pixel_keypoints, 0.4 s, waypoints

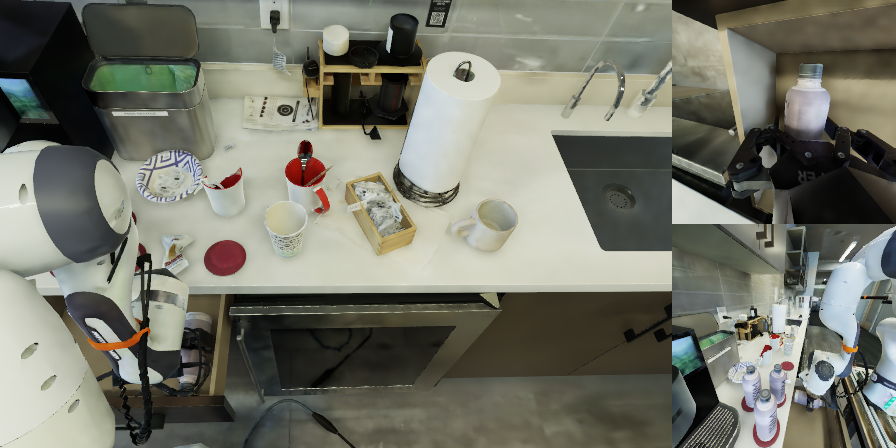R -316 285 989, 26 51 82, -96 18 20, 78. Camera 1047, 5 -56 -82

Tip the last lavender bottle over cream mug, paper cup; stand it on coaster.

R331667514372689518351693509
